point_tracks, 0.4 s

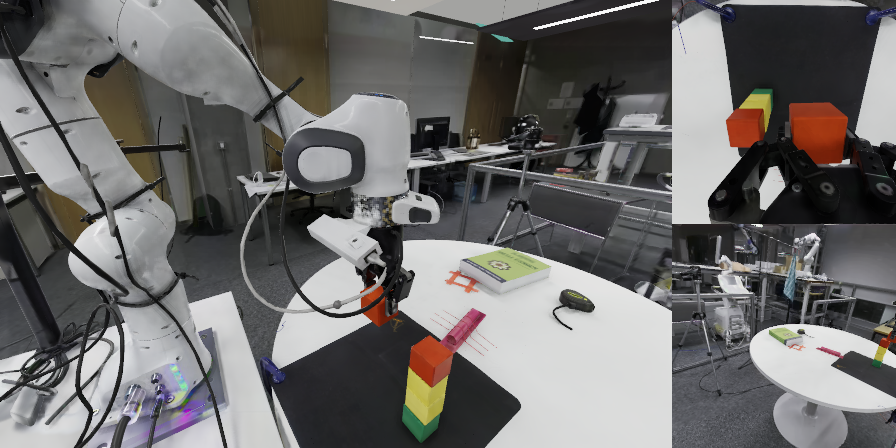R 81 142 498, 6 92 39, -54 -30 79, 51. Camera 575, -3 -93 -37
0: (380.0, 243.3, 0.451)
1: (393.6, 312.5, 0.470)
2: (367.9, 292.4, 0.526)

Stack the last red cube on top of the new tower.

0: (441.0, 258.1, 0.403)
1: (439.8, 328.1, 0.436)
2: (424.5, 317.0, 0.460)
